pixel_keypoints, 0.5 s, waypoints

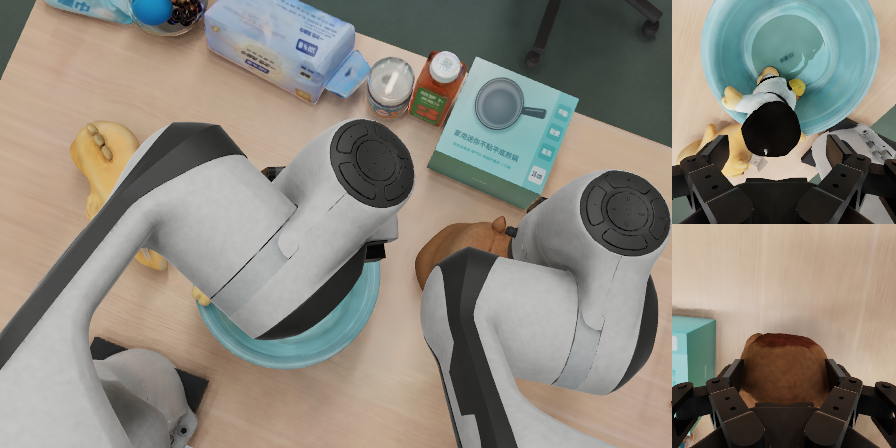R 218 54 852, 0 19 98, -30 93 -18, 71. L -82 27 800, -33 22 92, 13 97 -18, 85. Camera 1008, 0 -19 -98

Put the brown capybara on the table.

R712534506689529500679589509 L457508504435614501423475504
